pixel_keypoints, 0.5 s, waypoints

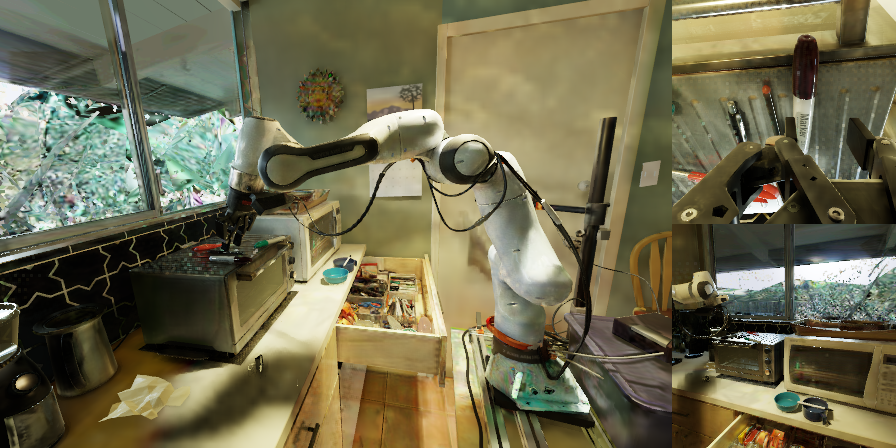R -288 55 743, -34 88 33, -34 22 -92, 43. Camera 515, -5 -98 -22

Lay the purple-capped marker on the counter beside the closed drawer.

R402484521398537512385546523
